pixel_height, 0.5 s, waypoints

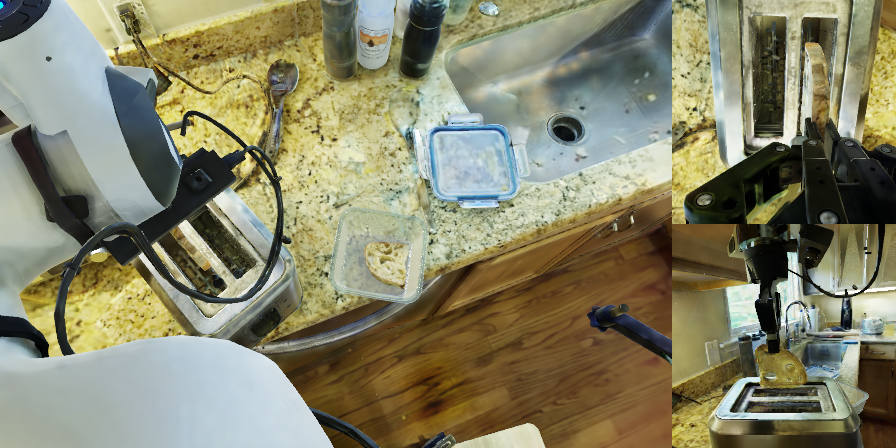R -216 577 244, 0 100 0, -74 0 -67, 8. Camera 883, 0 92 38, 100 0 0

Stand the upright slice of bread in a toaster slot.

R171241257500500500500
